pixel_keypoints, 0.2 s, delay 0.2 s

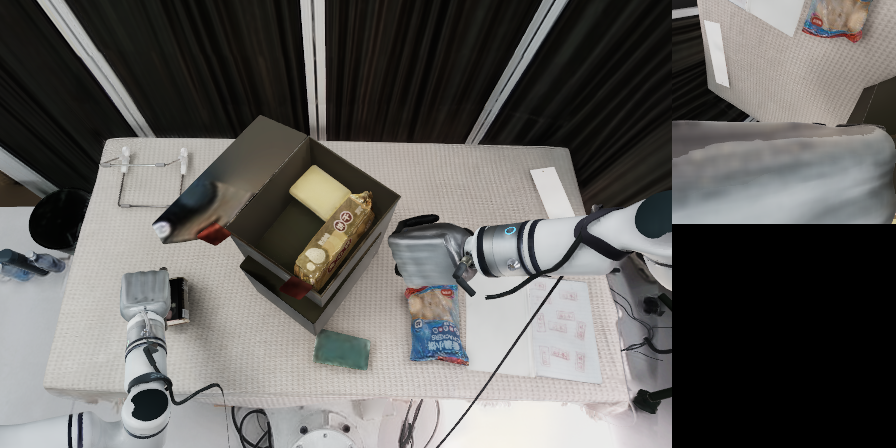R 150 31 601, 41 0 91, -85 37 38, 85, tips -24 81 130, -33 151 138, -31 81 79, -47 80 71, -69 77 75. L -353 163 812, -1 41 91, -20 -89 40, 88, tips 11 77 134, 23 151 144, 27 77 83, 41 81 70, 58 76 64. Camera 861, 2 -37 -93

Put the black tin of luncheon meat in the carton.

R603565669659569617593586629t500500500i500500500 L302594497327592489328642508i500500500
